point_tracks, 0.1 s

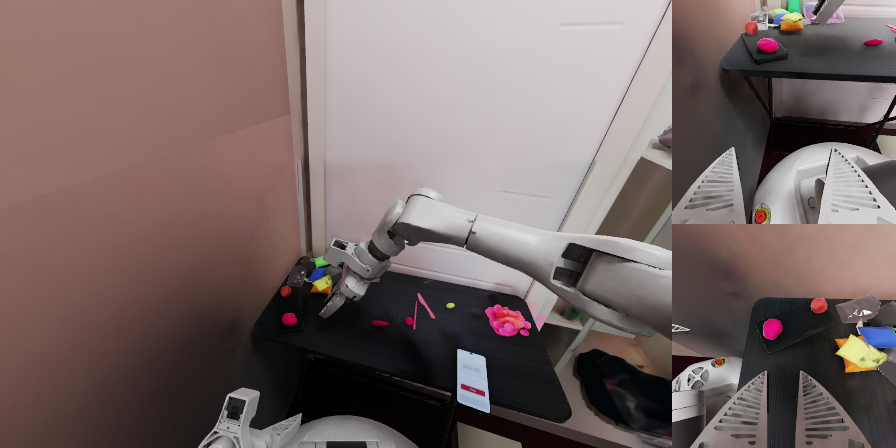R -24 226 740, -49 69 54, 25 -48 84, 38. L -145 421 603, 14 26 95, 98 10 -18, 119. Base. Camera 645, 0 -86 -50
0: (349.8, 281.7, 0.675)
1: (324.1, 314.9, 0.715)
2: (330.0, 299.3, 0.764)
10: (246.1, 440.0, 0.488)
11: (300.8, 420.6, 0.590)
12: (242.3, 406.3, 0.615)
base: (0.000, 0.000, 0.000)

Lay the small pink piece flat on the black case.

0: (369.9, 280.9, 0.678)
1: (343.6, 314.7, 0.717)
2: (347.4, 299.1, 0.766)
10: (246.1, 440.0, 0.488)
11: (300.8, 420.5, 0.591)
12: (242.3, 406.3, 0.615)
